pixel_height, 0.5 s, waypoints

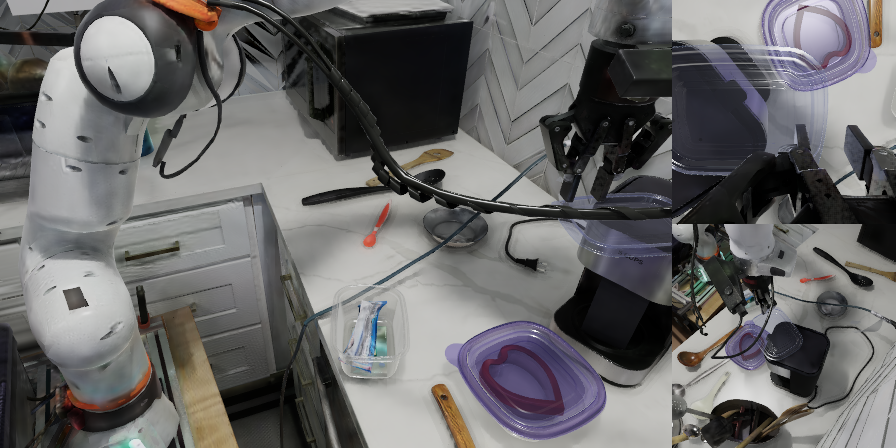R 284 285 461, -1 100 -1, -100 -1 -2, 32. Camera 592, -1 58 81, 100 2 0

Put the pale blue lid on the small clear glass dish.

R572213272501504499501
